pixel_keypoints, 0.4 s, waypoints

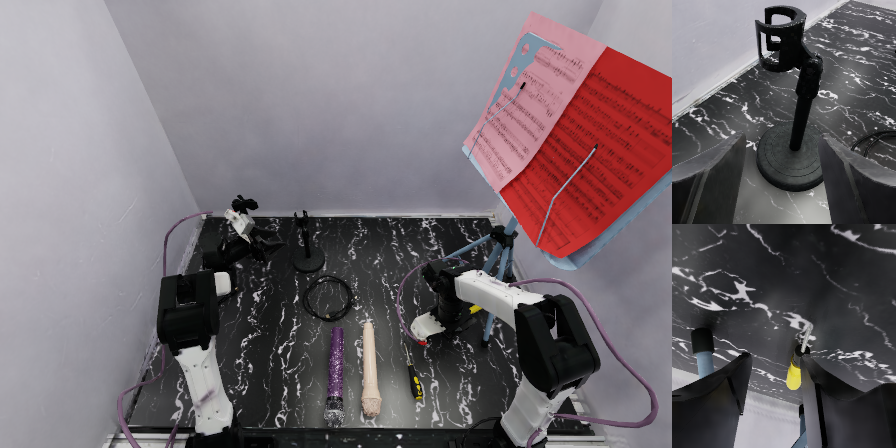R 344 279 894, 20 70 68, -50 -52 69, 35. L -180 42 956, 81 -47 35, 58 57 -58, 54. Camera 885, 0 -69 -73

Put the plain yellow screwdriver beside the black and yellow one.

R630603510634644517623625510 L404549495447530495434508494
